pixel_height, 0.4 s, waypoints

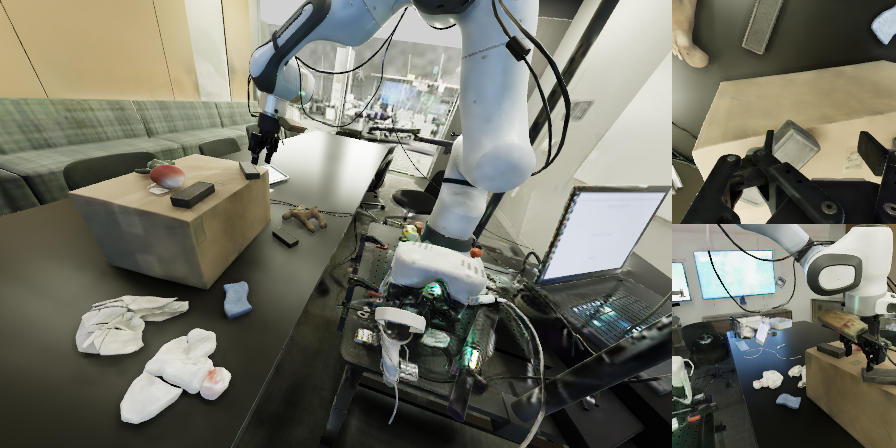R -235 260 764, -20 97 -12, -28 -17 -95, 79. Camera 595, 8 53 85, 99 -15 0

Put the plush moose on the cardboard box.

R292178260478475505501
